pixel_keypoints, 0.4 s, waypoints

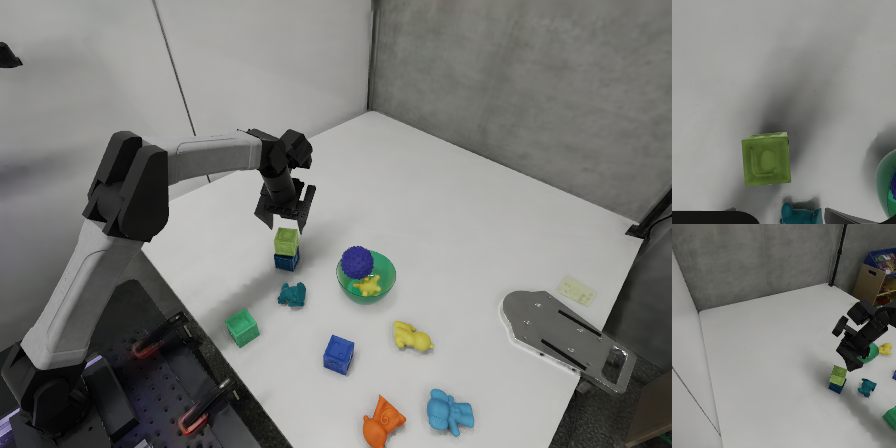R -124 10 821, 6 45 89, 98 16 -15, 74. Camera 741, 1 -73 -69

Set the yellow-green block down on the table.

R438476543431508534466514540
